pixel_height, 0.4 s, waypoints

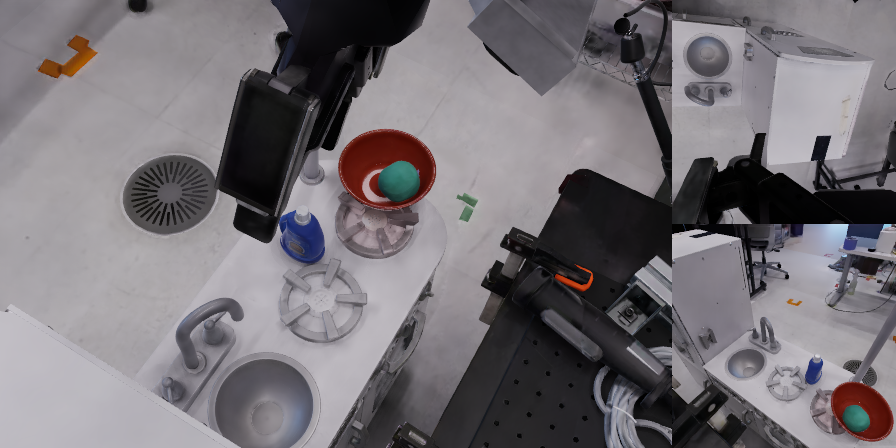R -26 353 234, -25 94 -24, -35 -32 -88, 87. Camera 1088, 0 86 51, 100 0 0

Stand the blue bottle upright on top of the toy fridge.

R155161624489507507501
